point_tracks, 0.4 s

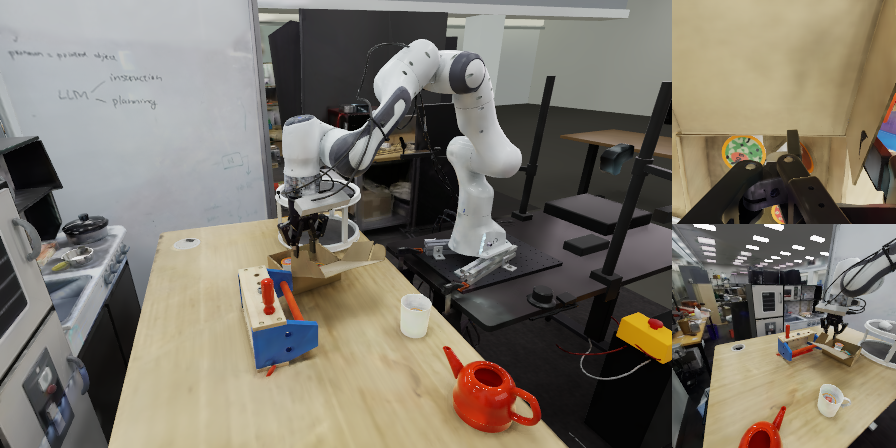R -83 73 1004, 0 92 39, -84 22 -51, 45. Camera 610, 0 -92 -39
0: (303.2, 209.2, 0.957)
1: (315.2, 248.3, 1.021)
2: (293.8, 254.4, 0.988)

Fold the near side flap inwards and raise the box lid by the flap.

0: (303.0, 204.1, 0.951)
1: (315.3, 243.7, 1.015)
2: (293.6, 249.8, 0.981)
